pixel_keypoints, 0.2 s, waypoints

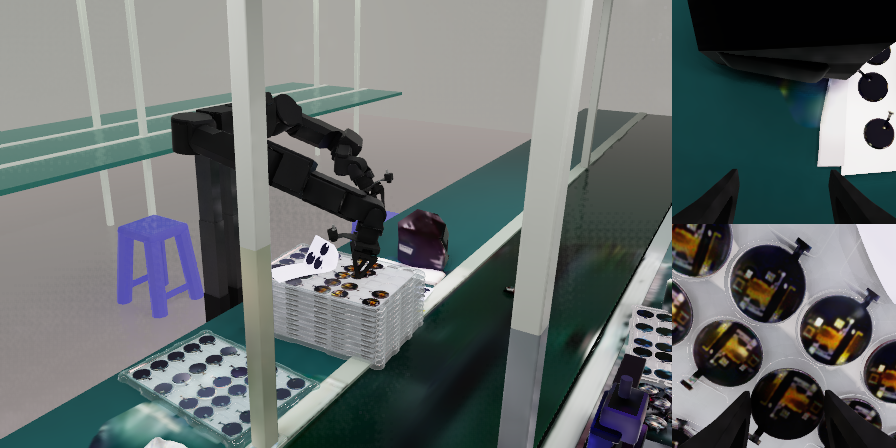R 60 125 1626, -23 92 32, -5 -34 94, 44. L 153 -52 2165, 47 88 9, -40 31 -86, 56. Camera 861, 0 -94 -34

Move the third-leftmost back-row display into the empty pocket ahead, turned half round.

R533511502523579505521567500 L527434500539484498547473502
